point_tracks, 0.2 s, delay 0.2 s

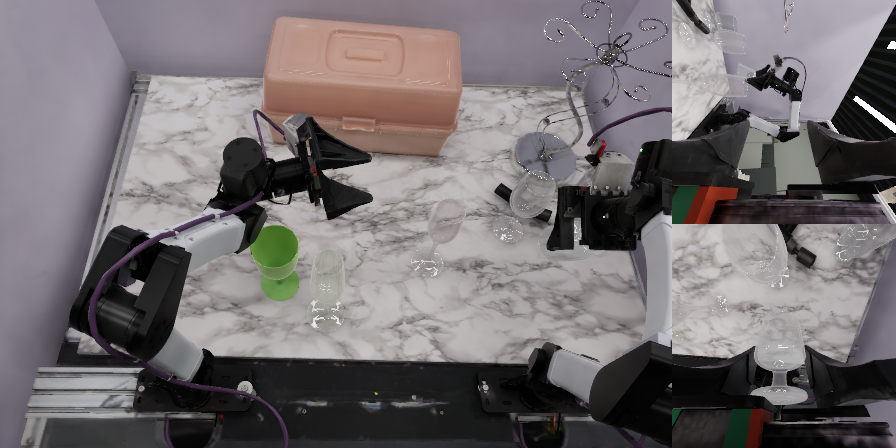R 410 29 862, -12 5 99, 99 3 12, 68. L 42 -75 788, 97 -23 8, -8 -60 -79, 91. Camera 936, 3 -49 -87
0: (620.0, 240.0, 0.743)
1: (548.7, 240.4, 0.857)
2: (596.3, 241.6, 0.868)
10: (288.7, 193.9, 0.778)
11: (361.3, 151.3, 0.744)
12: (363.9, 199.0, 0.832)

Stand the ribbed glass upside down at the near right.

0: (637.7, 251.6, 0.799)
1: (587.8, 271.5, 0.911)
2: (614.0, 273.0, 0.910)
10: (288.8, 193.8, 0.778)
11: (361.4, 151.2, 0.744)
12: (364.0, 199.0, 0.832)
